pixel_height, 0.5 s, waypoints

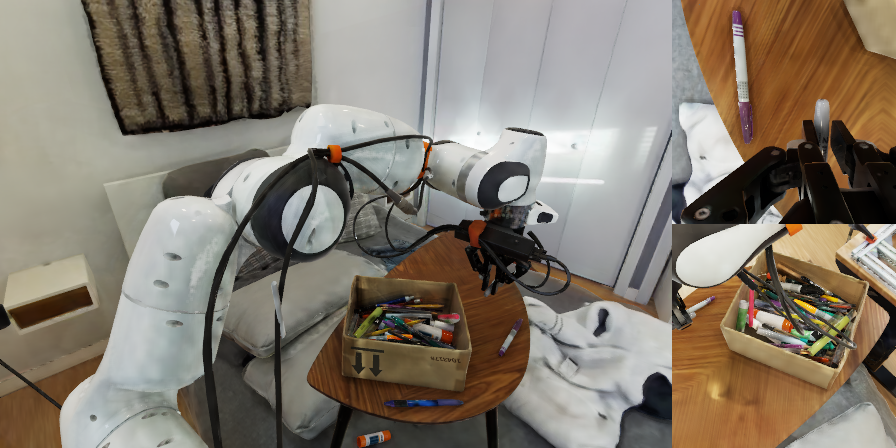R 330 490 635, -1 100 0, -73 -1 68, 12. Camera 586, -1 45 89, 100 3 0

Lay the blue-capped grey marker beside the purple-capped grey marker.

R490302038500506500488
